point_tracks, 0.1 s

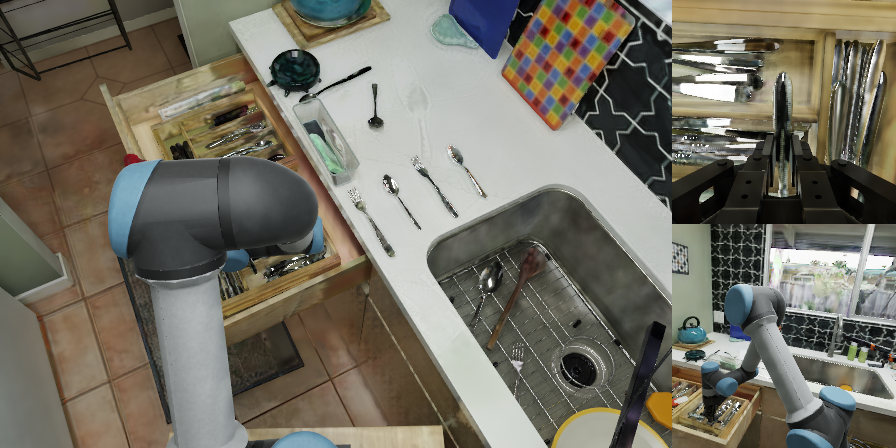R -217 71 1334, 0 51 86, -88 40 -24, 11. Camera 1058, 0 -51 -86
0: (239.0, 228.4, 1.231)
1: (252.3, 250.8, 1.338)
2: (240.3, 256.2, 1.330)

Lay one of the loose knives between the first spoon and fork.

0: (236.2, 215.1, 1.177)
1: (248.2, 240.4, 1.283)
2: (240.2, 244.0, 1.278)
